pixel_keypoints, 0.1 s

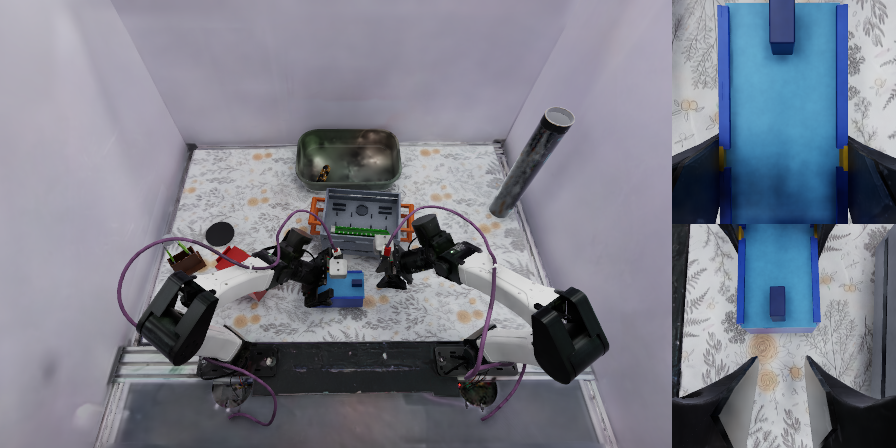R 113 138 939, -84 29 47, 2 -83 55, 40. L -17 175 988, 77 34 54, 0 84 -54, 82. Camera 975, -1 -54 -84

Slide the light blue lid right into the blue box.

R587559488544595482543558487 L458577500494615506494575494
